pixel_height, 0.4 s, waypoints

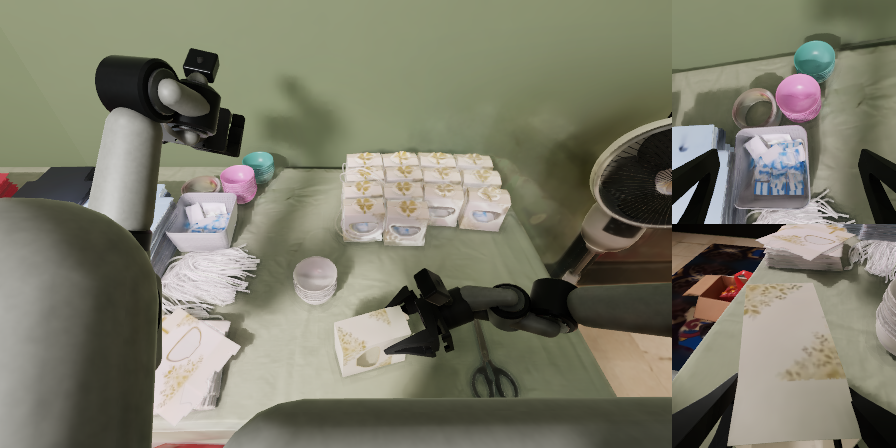R 80 504 257, -92 33 -20, -22 0 98, 54. L -227 302 526, -13 66 74, 98 21 -2, 90. Base. Camera 566, 0 70 71, 100 0 0

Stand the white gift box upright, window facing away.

R382325091504501477498 L209136265500500500500 B500500500
